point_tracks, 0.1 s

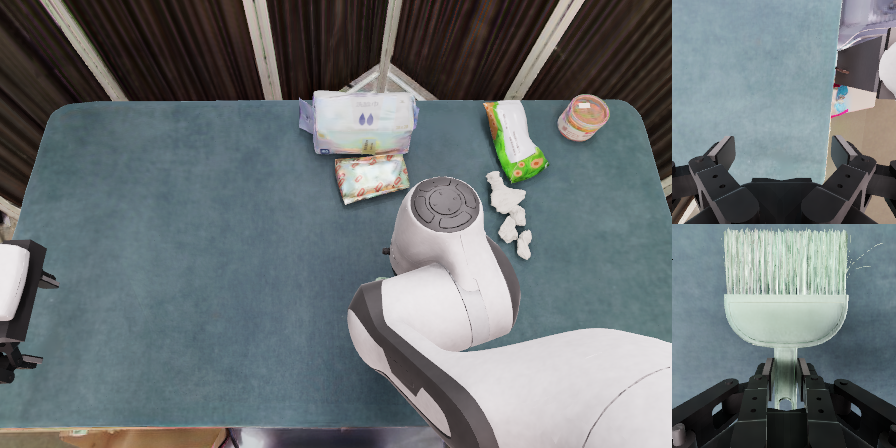R 124 101 741, 4 37 93, -5 93 -37, 20. L -362 119 530, 0 39 92, 4 92 -39, 85. Camera 843, 1 -38 -93
0: (417.7, 262.7, 0.630)
1: (408.4, 271.7, 0.749)
2: (408.7, 294.8, 0.734)
10: (-37.1, 298.6, 0.420)
11: (30.5, 366.3, 0.509)
12: (50.3, 279.9, 0.551)

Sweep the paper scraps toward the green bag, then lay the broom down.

0: (418.8, 261.5, 0.632)
1: (409.4, 276.5, 0.746)
2: (409.5, 287.8, 0.739)
10: (-37.3, 298.7, 0.419)
11: (30.4, 366.4, 0.509)
12: (50.2, 280.0, 0.550)
